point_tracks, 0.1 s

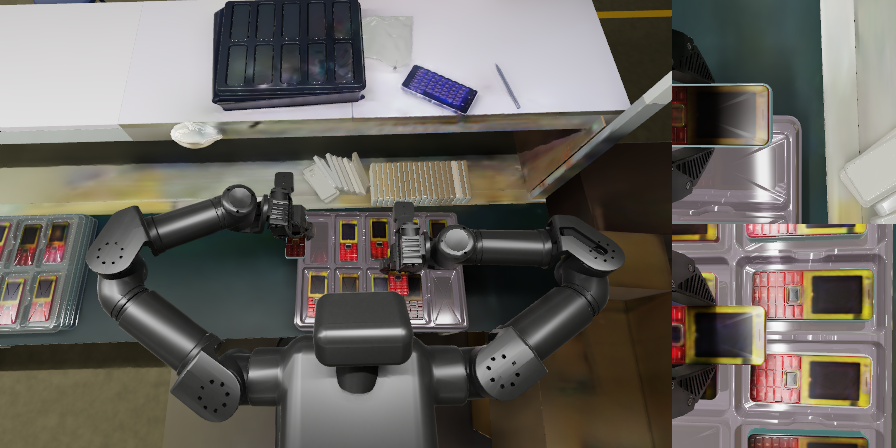R 176 130 1042, 1 35 94, 100 0 -1, 55. L -117 36 1083, 1 35 94, 100 0 -1, 60. Camera 1144, -1 -35 -94
0: (405.1, 259.0, 0.930)
1: (384.7, 269.8, 1.043)
2: (411.2, 269.9, 1.042)
10: (291.1, 221.9, 0.970)
11: (309.8, 236.3, 1.082)
12: (282.8, 236.2, 1.083)

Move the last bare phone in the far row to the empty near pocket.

0: (418.4, 265.3, 0.924)
1: (398.5, 275.4, 1.037)
2: (420.8, 275.5, 1.036)
10: (297.0, 221.8, 0.971)
11: (312.1, 236.2, 1.083)
12: (290.7, 236.2, 1.084)
